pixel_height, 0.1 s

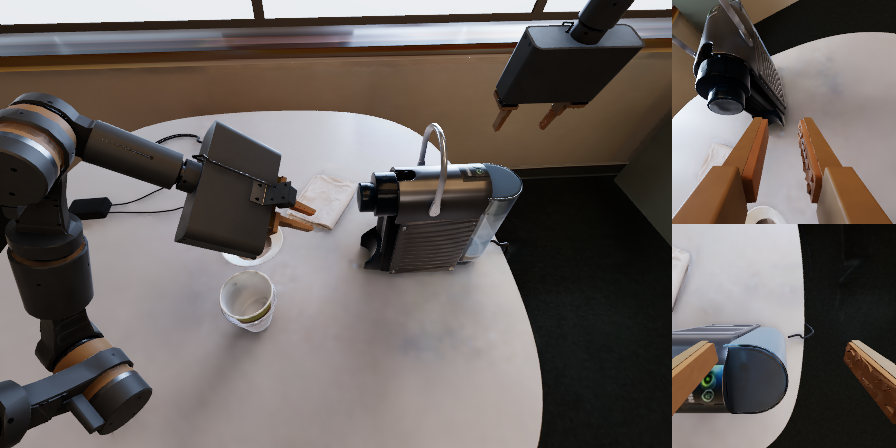R 311 300 474, -2 97 22, 100 0 7, 72. L -44 333 290, 77 62 14, -10 34 -93, 16. Base. Head 0 50. Camera 593, 0 77 64, 100 0 0

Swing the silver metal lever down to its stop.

R522122292500500500500 L337190287497485492499 B500500500 E500500
